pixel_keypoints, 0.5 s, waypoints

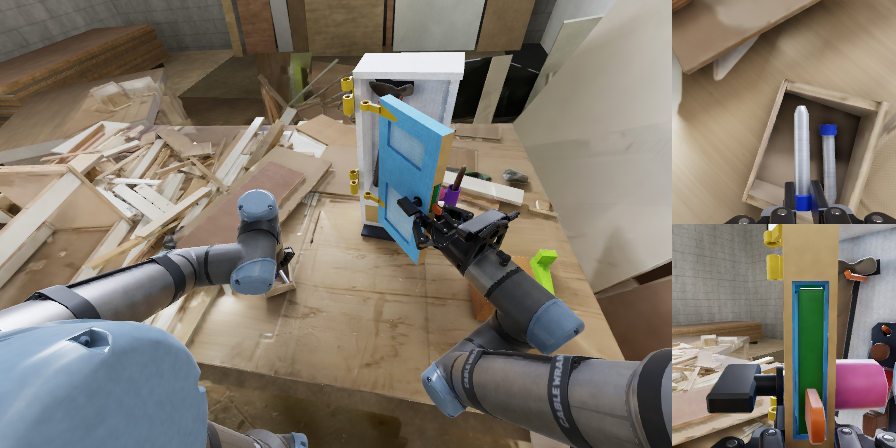R 181 -37 594, -45 -63 63, 89 -40 23, 25. L -178 143 788, -8 58 81, 84 -40 37, 14. Camera 734, -10 -67 -74

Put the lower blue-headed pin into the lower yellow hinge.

R620524513576473516583468506 L430469449457508436453516442
